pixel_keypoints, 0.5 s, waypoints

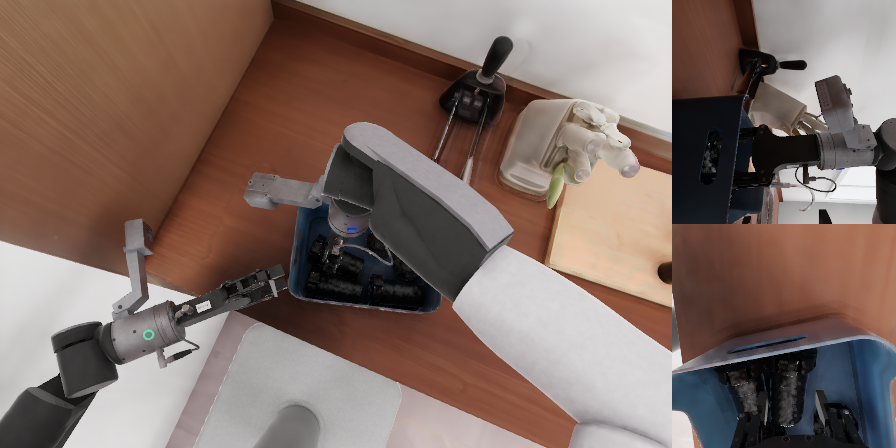R 1 42 711, -8 37 93, 35 -86 37, 46. L -85 78 602, 92 -35 19, 7 -33 -94, 66. Camera 770, 0 -26 -97

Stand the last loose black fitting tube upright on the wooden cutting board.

R504507565494568556507523552 L356632500438574503441592496
